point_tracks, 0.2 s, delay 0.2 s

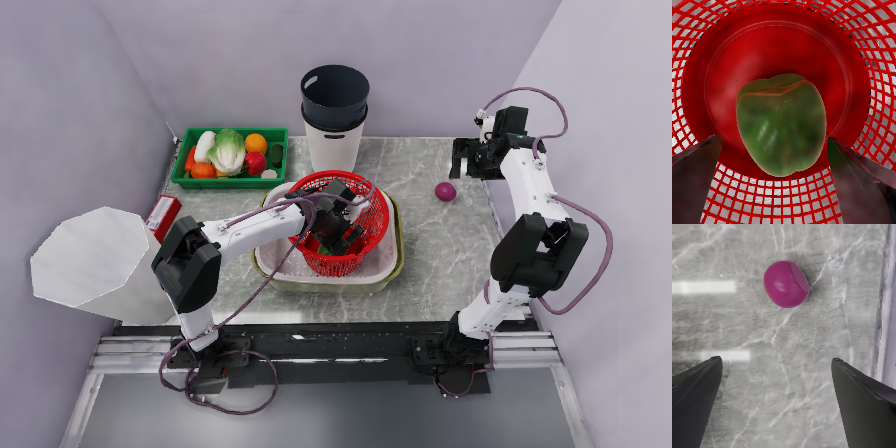R 370 -141 867, -2 -11 99, 100 1 2, 89. L -12 47 853, 30 21 93, 67 64 -36, 86. Camera 864, 2 -51 -86
0: (489.8, 171.1, 0.748)
1: (448.4, 173.3, 0.866)
2: (486.8, 174.0, 0.869)
10: (316.0, 233.1, 0.741)
11: (344.9, 254.0, 0.834)
12: (319.2, 228.6, 0.872)

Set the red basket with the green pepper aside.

0: (489.8, 171.0, 0.748)
1: (448.3, 173.3, 0.866)
2: (486.9, 174.0, 0.869)
10: (309.0, 211.2, 0.642)
11: (342.6, 235.8, 0.736)
12: (315.0, 209.7, 0.772)
